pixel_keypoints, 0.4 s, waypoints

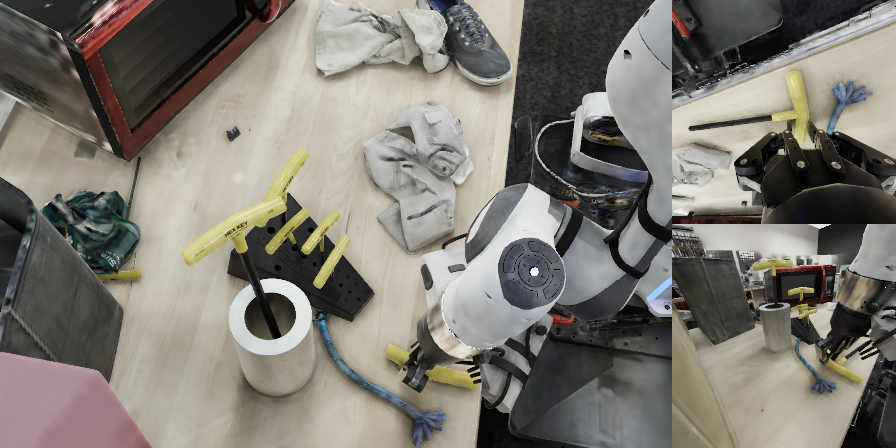R 106 183 1062, -24 40 89, -49 74 -46, 33. Camera 1026, -1 -51 -86

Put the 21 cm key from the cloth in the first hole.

R606668501579693494572711509
